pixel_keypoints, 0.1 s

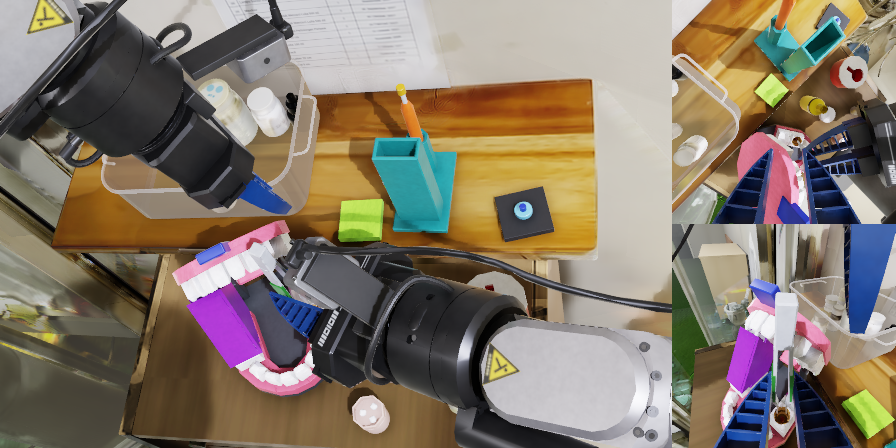R -42 60 731, -69 -16 70, 46 -85 26, 18. L -61 -23 702, 55 42 72, 53 49 -69, 30. Camera 717, -28 -44 -85

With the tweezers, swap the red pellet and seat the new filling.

R550646503446621503463574502 L338359500447483499418440503
